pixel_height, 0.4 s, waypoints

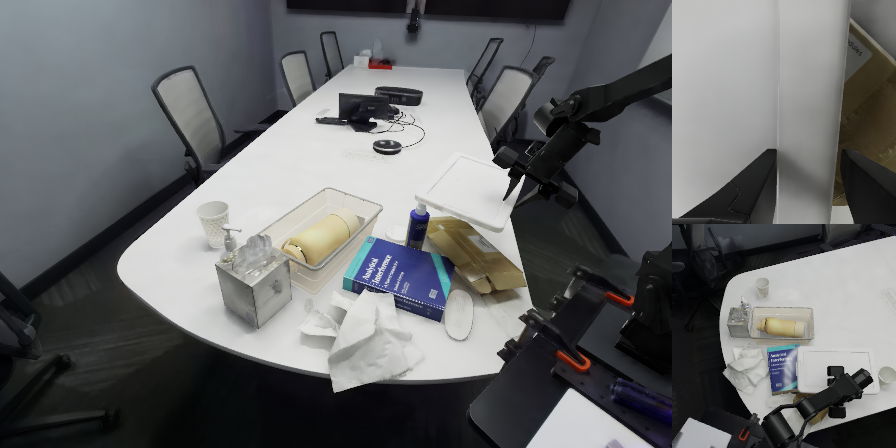R 425 386 673, -30 94 18, 79 35 -51, 23. Camera 602, 2 57 82, 100 -3 0

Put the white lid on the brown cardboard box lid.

R537209209501501500477
